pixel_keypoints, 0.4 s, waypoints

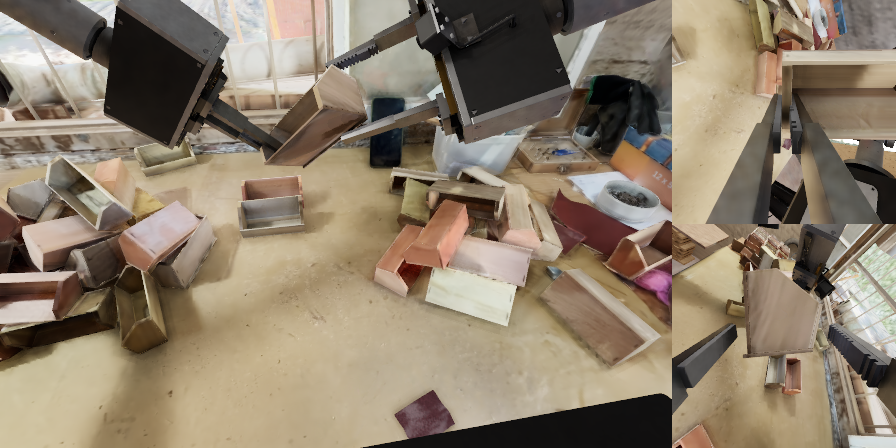R 11 -129 330, -90 25 34, -19 -96 20, 76. L -76 -92 392, 78 42 47, 61 -29 -74, 6. Base. Head -9 43. Camera 446, -1 -73 -68

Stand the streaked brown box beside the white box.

R655223476539370477518239481 L340298500442383506435393495 B500500500 E500500
